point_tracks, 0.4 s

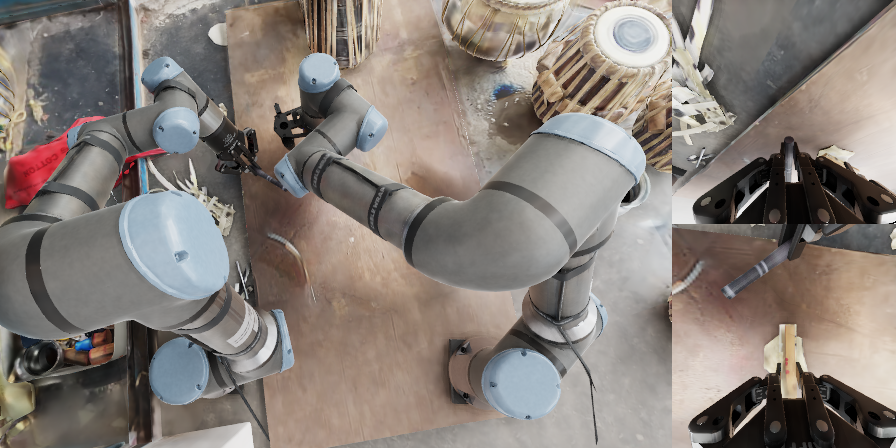R -42 -179 1014, -3 31 95, -31 -91 29, 26. L -204 -138 991, 42 47 78, 56 -81 19, 15. Camera 968, -3 -26 -97
0: (319.0, 128.4, 0.900)
1: (322.1, 161.5, 1.008)
2: (316.7, 146.2, 1.021)
10: (223.5, 138.2, 0.897)
11: (258.3, 163.4, 0.994)
12: (250.0, 174.3, 0.987)

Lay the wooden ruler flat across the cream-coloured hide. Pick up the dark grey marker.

0: (317.8, 127.9, 0.907)
1: (319.4, 156.5, 1.018)
2: (317.1, 149.9, 1.024)
10: (220.7, 138.7, 0.895)
11: (254.9, 164.8, 0.991)
12: (250.6, 171.4, 0.987)
